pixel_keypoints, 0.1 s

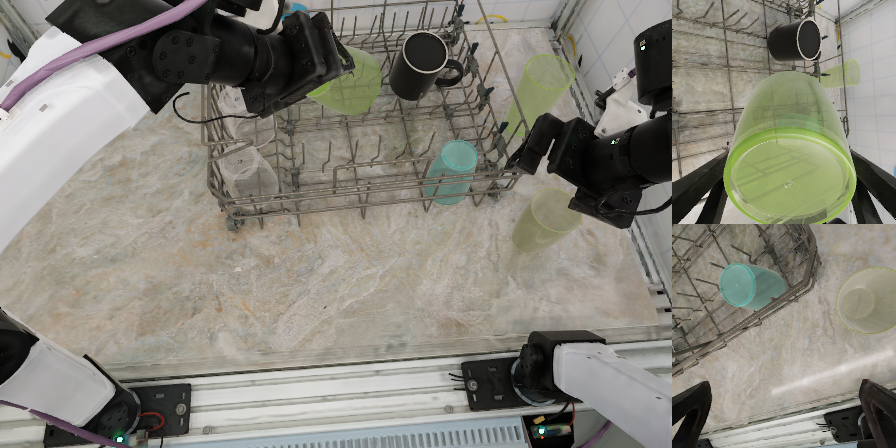R 255 -51 525, -21 10 97, 87 47 14, 96. L -16 -174 511, 54 -14 83, 79 -27 -56, 70. Camera 686, 0 -44 -90

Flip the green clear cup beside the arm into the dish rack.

R794430550679431553764480534 L417269540492308584447334528
